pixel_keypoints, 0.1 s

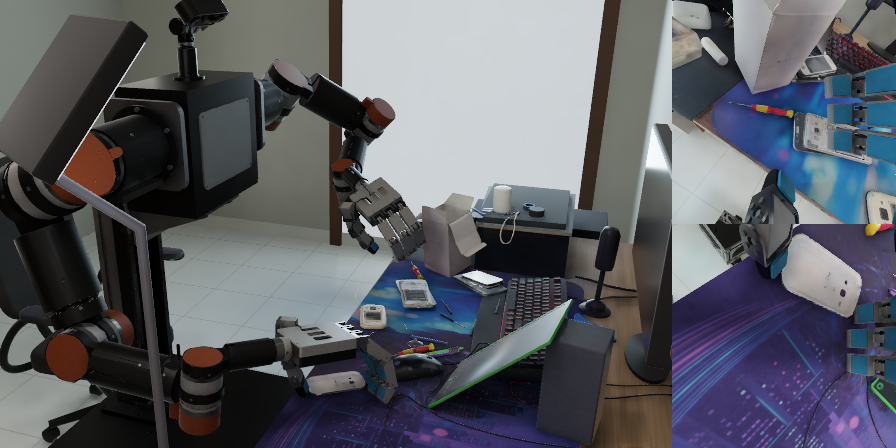R -15 314 1288, 2 96 29, -100 0 9, 96, tips -99 -45 146, -139 -167 143, -103 -174 142, -76 -192 139. L 130 67 1751, 37 76 53, 76 8 -65, 57, tips -101 59 139, -109 131 141, -82 147 140, -51 156 134. Camera 754, 0 -94 -34

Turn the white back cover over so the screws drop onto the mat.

R491657499520743500464741499t499500500 L534485500563541498537536501t501501500i500500500r500500500
